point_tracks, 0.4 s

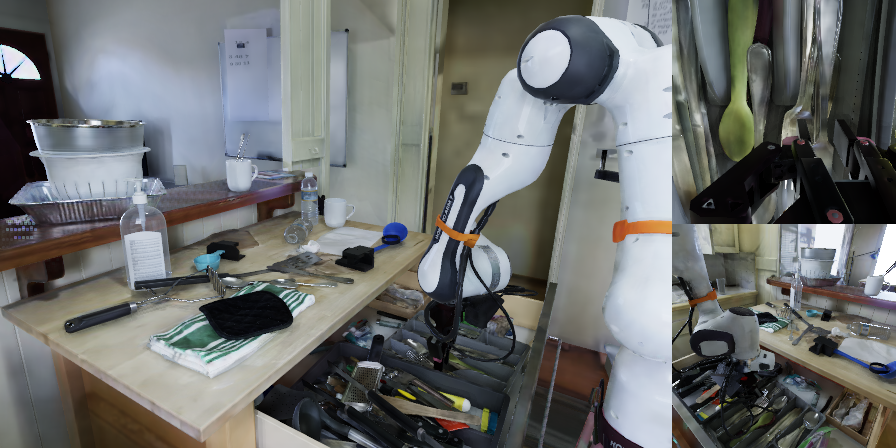R 246 321 944, -2 96 28, -60 22 -77, 27. Camera 430, 1 -96 -28
0: (446.2, 315.5, 0.910)
1: (445.4, 356.7, 0.963)
2: (437.2, 366.4, 0.926)

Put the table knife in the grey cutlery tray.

0: (445.0, 316.0, 0.916)
1: (444.4, 357.1, 0.968)
2: (436.1, 366.9, 0.931)
